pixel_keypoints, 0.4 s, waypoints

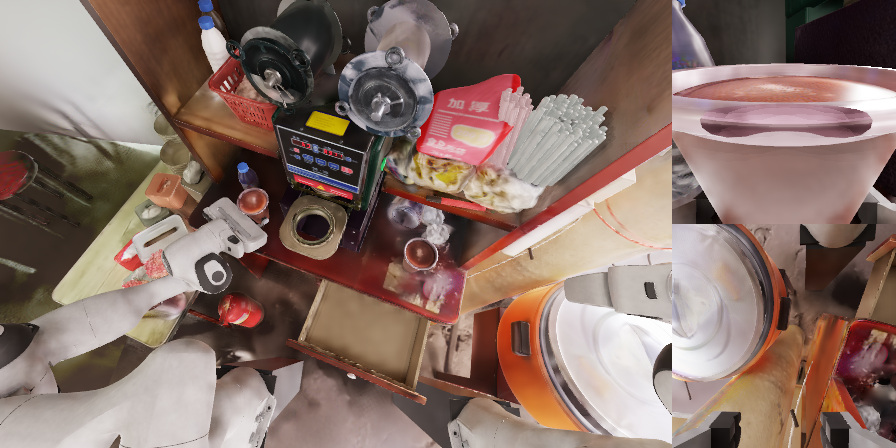R 484 126 473, 15 27 95, -98 -5 17, 45. L -254 -35 862, 63 -49 60, 74 62 -27, 65. Camera 991, 0 -42 -91

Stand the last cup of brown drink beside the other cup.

R847606500798611499752605501 L388512499432498497411471501
